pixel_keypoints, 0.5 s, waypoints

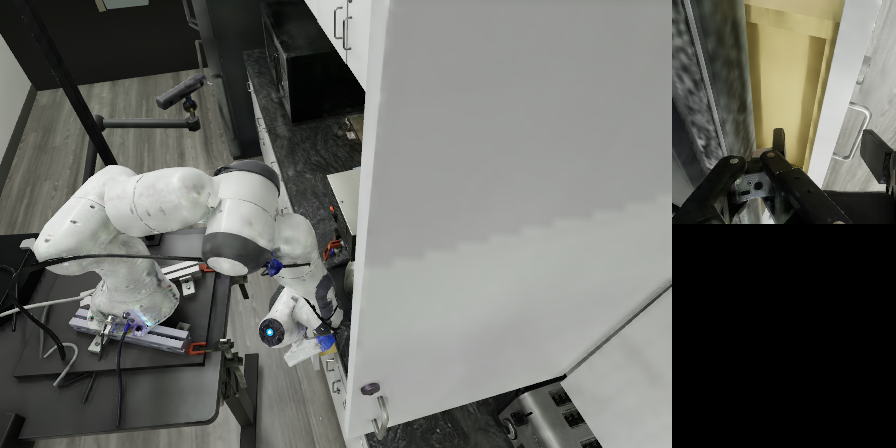R -95 315 1302, 18 15 97, -88 46 9, 59. Camera 1162, 0 -66 -75

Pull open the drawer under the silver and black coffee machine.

R463650503484636502464652503
